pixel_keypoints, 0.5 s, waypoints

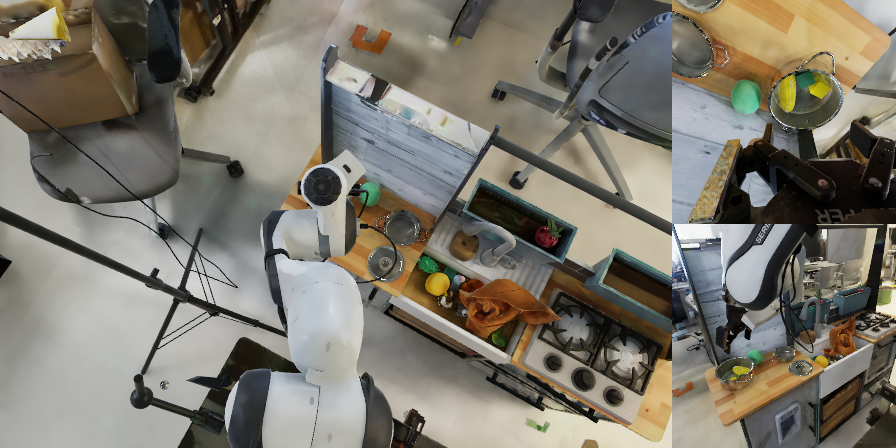R -13 -85 1223, 2 -6 100, -100 -5 2, 90. Camera 1311, 0 -27 -96

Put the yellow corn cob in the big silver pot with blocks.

R493448496516450496475447496
